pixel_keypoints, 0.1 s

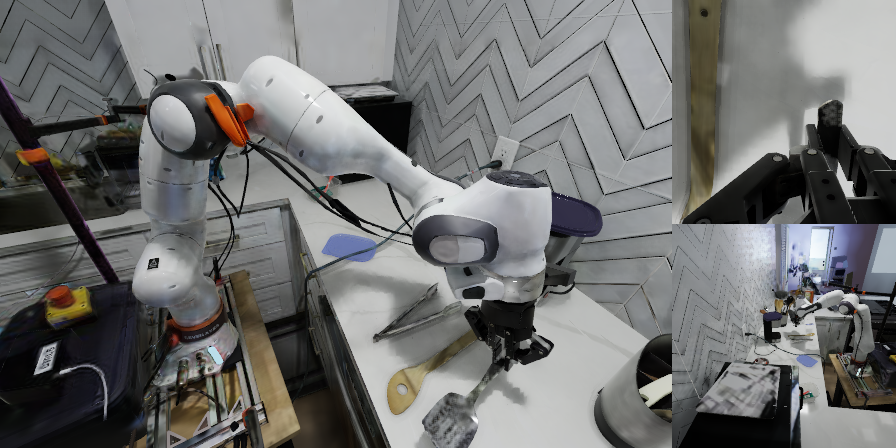R 303 246 496, 21 89 41, 58 23 -78, 18. Camera 573, -2 -82 -57

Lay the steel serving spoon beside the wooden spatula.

R674646531667712511678724539
